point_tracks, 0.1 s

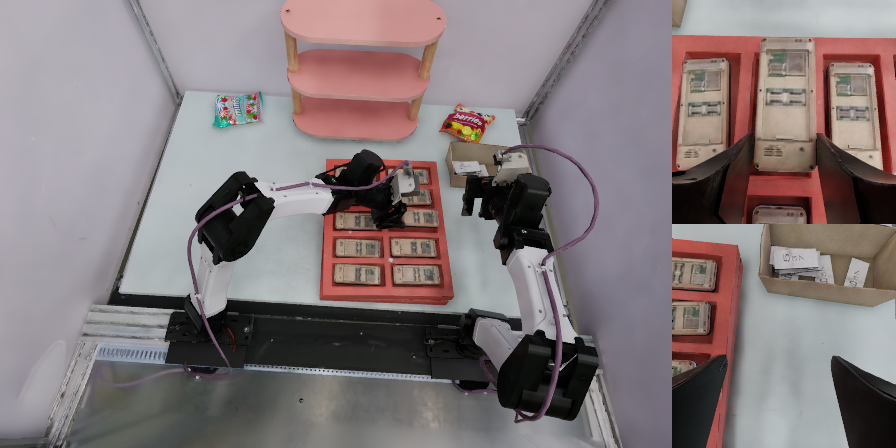R 356 -68 921, 1 -55 83, 100 -4 -4, 86. L 166 -22 976, 87 23 43, 1 87 -49, 49. Camera 946, 2 -47 -88
0: (502.8, 223.4, 0.821)
1: (462.7, 196.6, 0.923)
2: (507.6, 194.7, 0.919)
10: (361.7, 203.0, 0.925)
11: (403.0, 227.1, 0.959)
12: (400.5, 203.6, 0.993)

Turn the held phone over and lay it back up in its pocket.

0: (505.7, 222.0, 0.820)
1: (466.3, 195.1, 0.923)
2: (510.6, 197.3, 0.923)
10: (360.6, 204.6, 0.932)
11: (400.7, 221.5, 0.977)
12: (399.8, 212.3, 0.991)
